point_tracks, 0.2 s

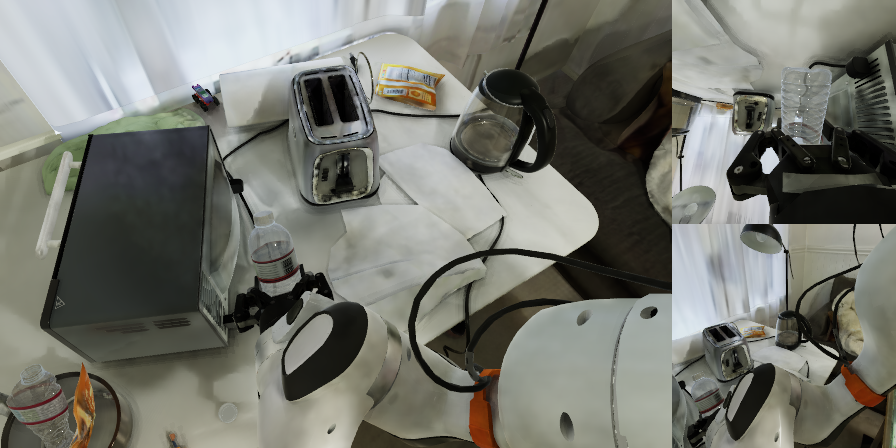R -88 83 685, -19 -42 89, -96 25 -9, 64. Camera 768, 1 -53 -85
0: (287.0, 323.3, 0.578)
1: (306.1, 269.6, 0.688)
2: (254.7, 283.3, 0.681)

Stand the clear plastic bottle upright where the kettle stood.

0: (286.4, 367.0, 0.574)
1: (290.6, 295.6, 0.666)
2: (262.5, 302.6, 0.662)
